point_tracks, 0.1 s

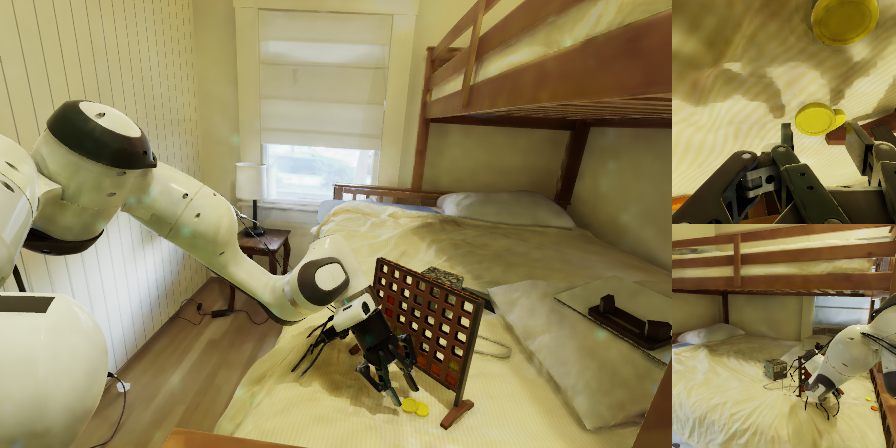R 136 336 644, 47 87 -16, 81 -35 47, 44. Camera 641, 5 -95 -30
0: (375.2, 337.0, 0.663)
1: (392.9, 402.7, 0.629)
2: (415.6, 383.6, 0.659)

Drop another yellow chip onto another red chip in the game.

0: (376.4, 339.2, 0.654)
1: (394.2, 405.1, 0.625)
2: (416.4, 385.0, 0.657)
